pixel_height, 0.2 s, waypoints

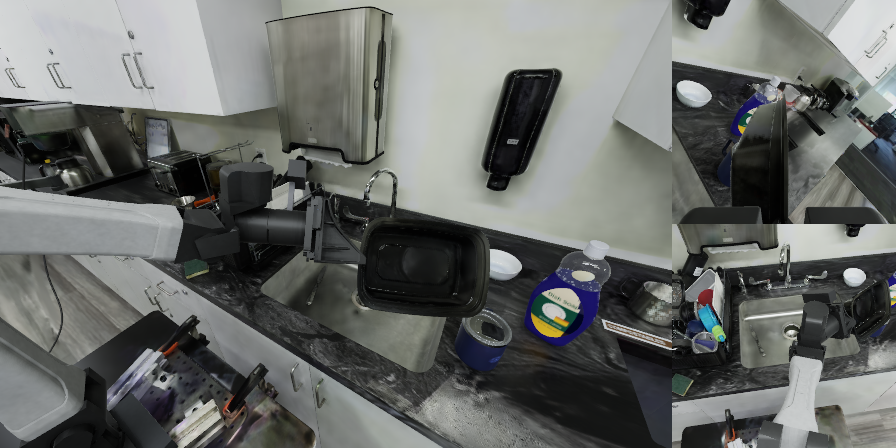R 29 268 323, 99 15 5, 13 -57 -81, 3. Camera 721, -1 52 85, 100 3 0

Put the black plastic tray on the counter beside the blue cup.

R368278429469510500497
